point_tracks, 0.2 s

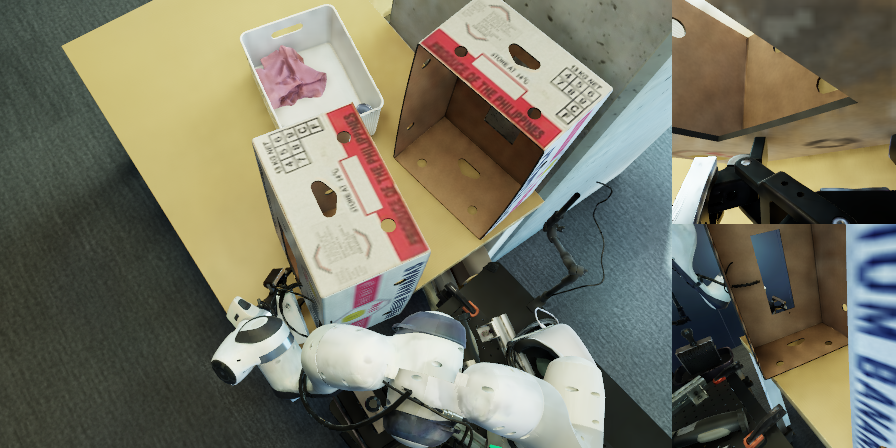R -101 153 1485, 39 -46 80, 31 88 36, 89. Camera 1509, 1 -36 -93
0: (274.3, 310.8, 1.390)
1: (289.5, 265.5, 1.466)
2: (303.5, 301.2, 1.505)

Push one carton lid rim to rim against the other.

0: (293.3, 306.1, 1.392)
1: (304.2, 260.1, 1.467)
2: (319.2, 294.9, 1.509)
